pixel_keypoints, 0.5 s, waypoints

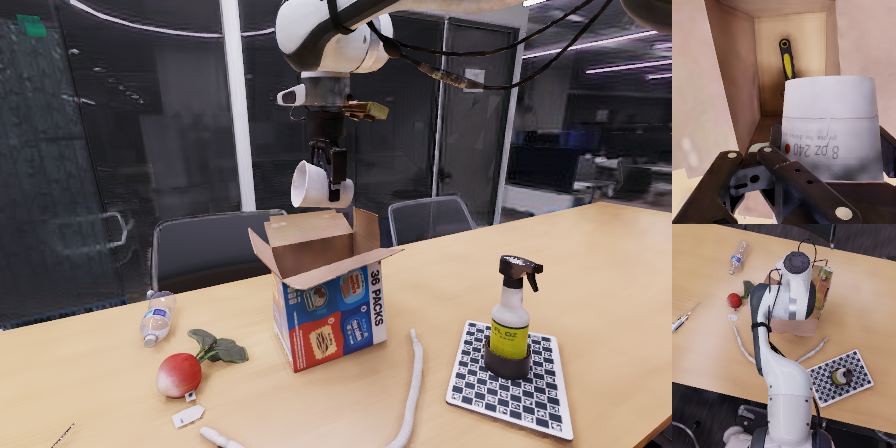R -16 -61 670, 2 93 36, 37 33 -87, 70. Camera 512, -2 -95 -30

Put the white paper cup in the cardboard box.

R480417579474490561491507582
